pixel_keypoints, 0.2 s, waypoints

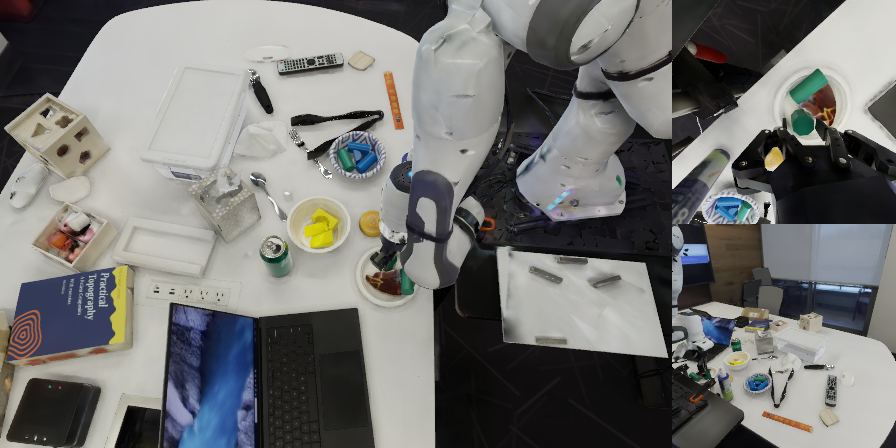R 131 77 1019, 2 46 89, -70 64 -31, 54. Camera 994, 0 -45 -89

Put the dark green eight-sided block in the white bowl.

R558520510561538509543567510
